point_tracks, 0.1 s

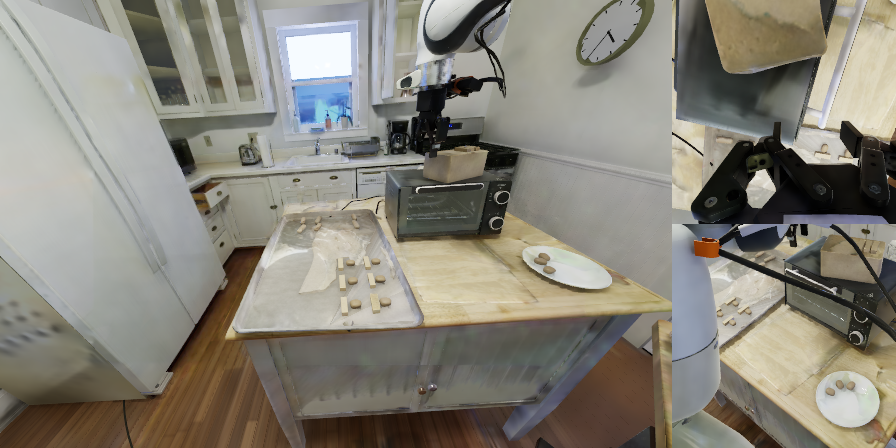R 270 -213 624, 11 87 49, 23 46 -86, 66. Camera 428, -7 -88 -47
0: (430.1, 108.0, 0.565)
1: (417.5, 151.1, 0.661)
2: (434.6, 155.9, 0.587)

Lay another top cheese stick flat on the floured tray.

0: (440.2, 100.0, 0.577)
1: (424.8, 144.2, 0.670)
2: (444.1, 147.1, 0.595)
